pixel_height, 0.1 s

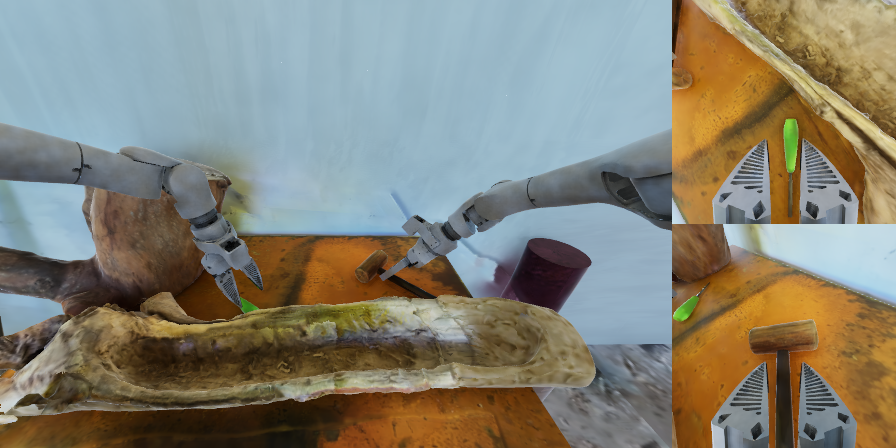R 180 546 621, -53 81 24, 63 19 75, 59. L -233 499 479, 20 98 5, -62 17 -76, 58. Base. Camera 581, 0 50 86, 100 -1 0

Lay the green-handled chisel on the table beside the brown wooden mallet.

R390272042500500500501 L243296067500500500501 B500500500
